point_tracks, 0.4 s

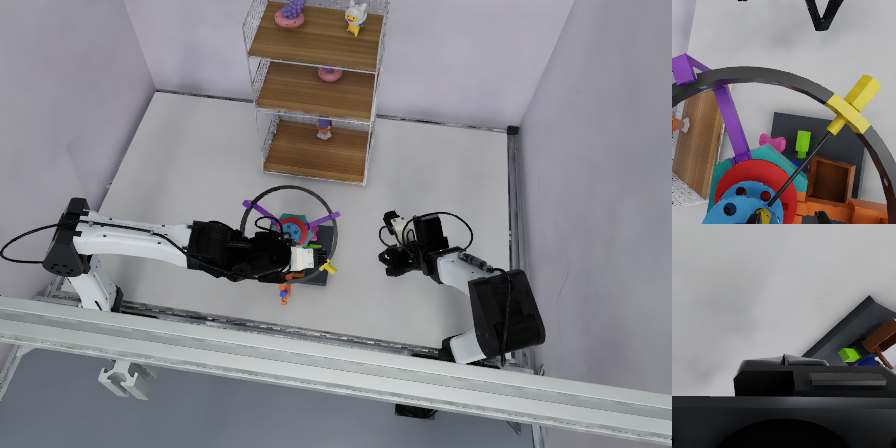R 114 81 1297, -58 4 82, -80 20 -57, 0. L -85 56 1113, 51 -10 85, 4 99 9, 23. Camera 1202, 1 -54 -84
0: (417.4, 258.1, 1.199)
1: (385.9, 256.3, 1.303)
2: (379.8, 258.2, 1.291)
10: (258.8, 260.1, 1.010)
11: (295.8, 261.1, 1.115)
12: (294.8, 240.7, 1.111)

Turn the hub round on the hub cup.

0: (418.5, 257.1, 1.201)
1: (387.9, 254.3, 1.306)
2: (381.7, 256.2, 1.295)
10: (256.8, 260.0, 0.996)
11: (293.5, 256.3, 1.102)
12: (284.9, 236.9, 1.103)
